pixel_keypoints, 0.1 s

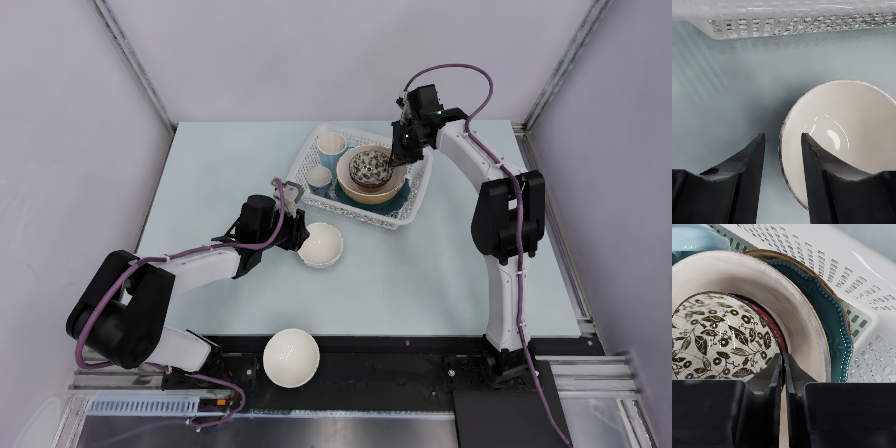R 149 -166 952, -32 0 95, 95 1 32, 3. L -90 17 906, 50 -29 82, 85 33 -40, 32. Camera 856, -2 -51 -86

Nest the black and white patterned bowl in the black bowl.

R580394500549407496562408502 L434534500468512507462508493
